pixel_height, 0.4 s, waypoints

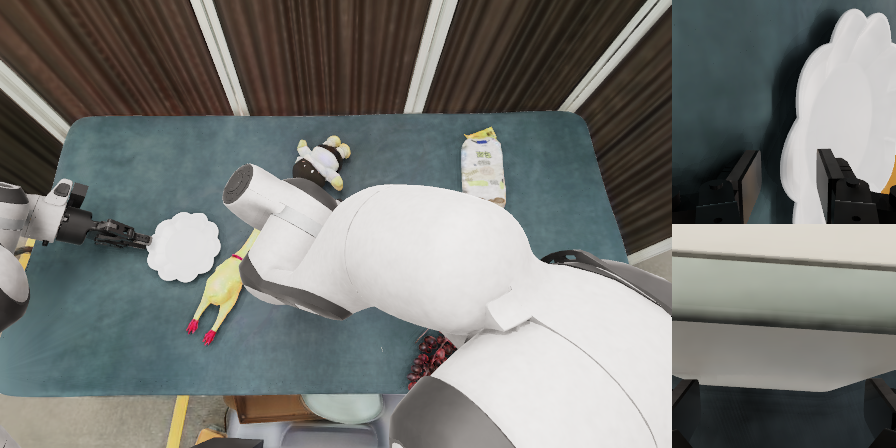R 8 780 254, 49 87 -6, -6 -4 -100, 80. L -458 817 302, 77 64 -3, 64 -77 -3, 30. Camera 845, -1 92 39, 100 1 0

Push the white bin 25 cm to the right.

R371253063504496498500 L140242029500500500501
